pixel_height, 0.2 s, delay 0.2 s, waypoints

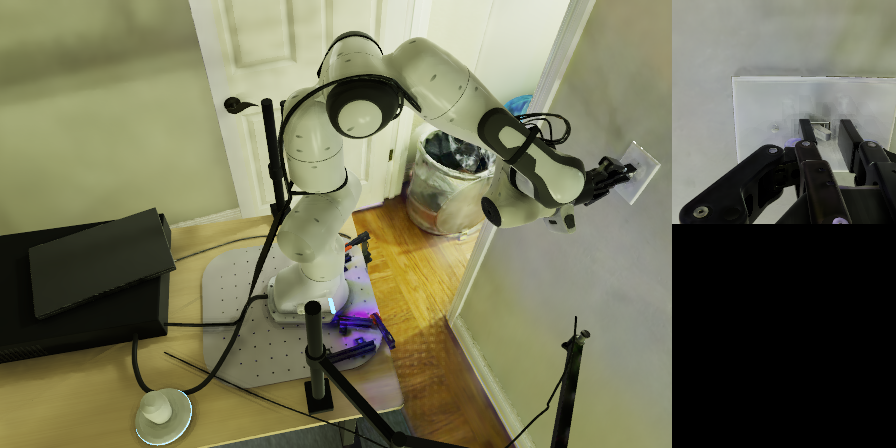R 641 734 734, 95 0 33, 0 -100 1, 21. Camera 1073, 0 78 63, 100 0 0

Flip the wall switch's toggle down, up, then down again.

R625174338500499500499
